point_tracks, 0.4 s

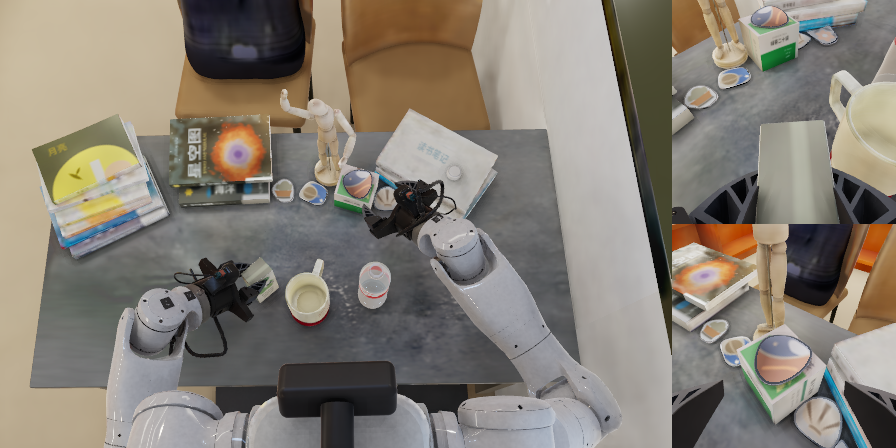R 99 -51 1248, -47 -42 77, 80 -56 19, 80. L -159 104 1217, 57 -24 79, 66 71 -26, 35. Camera 1305, -2 -34 -94
0: (417.5, 223.8, 1.156)
1: (364.6, 212.9, 1.239)
2: (402.9, 186.0, 1.258)
10: (214.0, 295.7, 1.123)
11: (265.9, 285.7, 1.210)
12: (248.9, 265.9, 1.224)

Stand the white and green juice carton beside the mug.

0: (417.5, 223.8, 1.156)
1: (364.5, 213.1, 1.239)
2: (403.0, 186.0, 1.258)
10: (211.4, 307.9, 1.118)
11: (257.5, 290.0, 1.211)
12: (251.1, 282.9, 1.216)
